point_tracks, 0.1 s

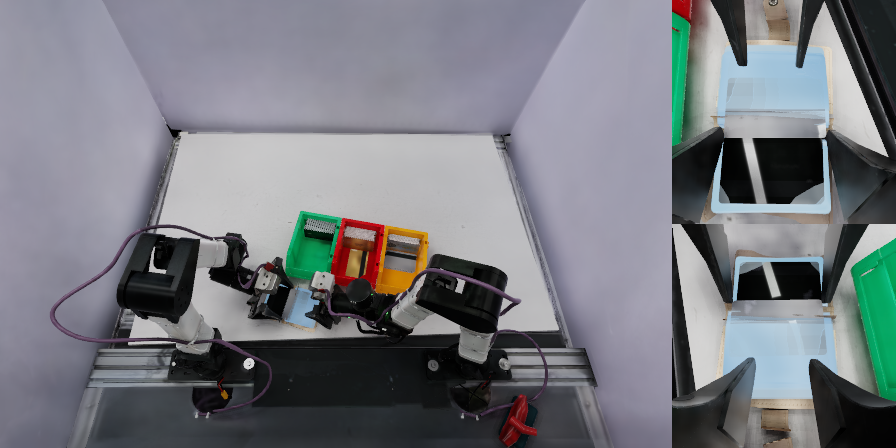R -63 210 955, -90 -2 44, 26 -83 50, 43. L -135 200 964, 87 41 26, -24 83 -51, 85. Camera 957, 1 -52 -86
0: (354.3, 311.4, 0.902)
1: (307.8, 317.2, 0.939)
2: (315.0, 294.4, 0.970)
10: (240.8, 283.7, 0.933)
11: (277.8, 320.1, 0.938)
12: (290.3, 282.5, 0.991)

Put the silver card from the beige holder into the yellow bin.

0: (355.1, 311.5, 0.902)
1: (308.9, 318.0, 0.941)
2: (316.2, 294.9, 0.973)
10: (240.3, 282.5, 0.932)
11: (277.2, 318.5, 0.939)
12: (289.5, 282.3, 0.990)
